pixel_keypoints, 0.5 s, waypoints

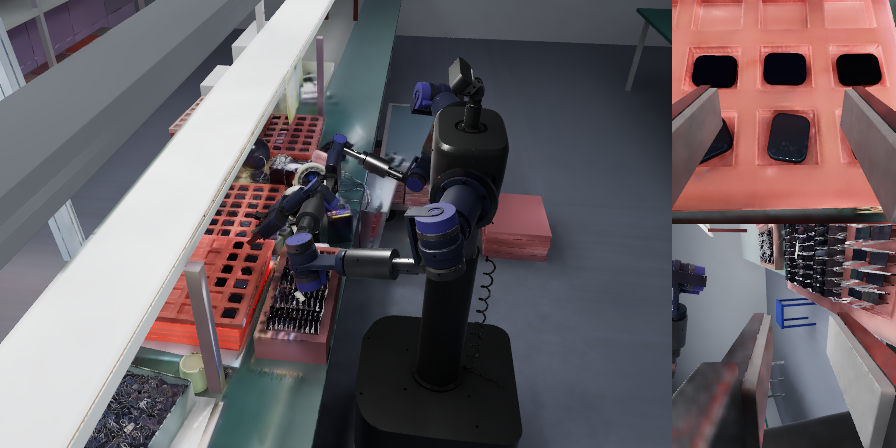R -28 -102 2164, -14 76 -64, 4 65 76, 23. L -282 44 2008, -68 53 51, 16 -57 81, 52. Camera 1277, 0 -83 -56

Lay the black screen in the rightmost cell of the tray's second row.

R497425500492455502493463498 L443492487422514485418529488
